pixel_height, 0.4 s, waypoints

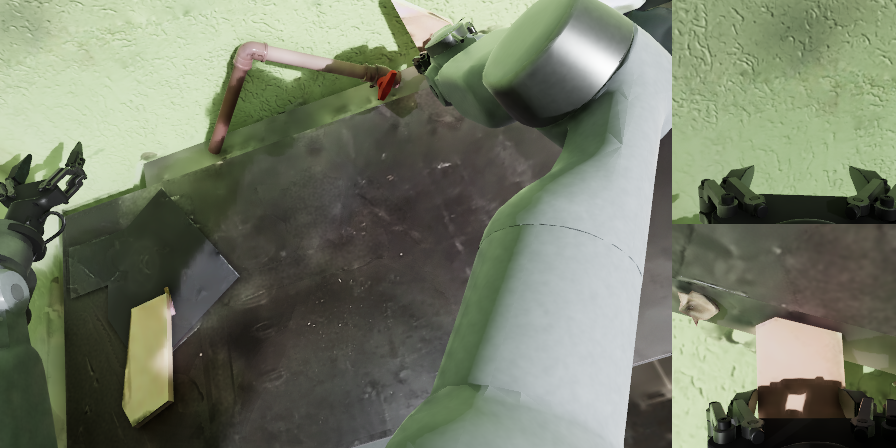R 21 797 713, -5 65 76, -90 29 -31, 73. L -596 600 445, -11 25 96, 99 0 12, 89. Camera 854, -20 89 41, 97 22 0

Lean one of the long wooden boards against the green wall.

R442044057500500500460
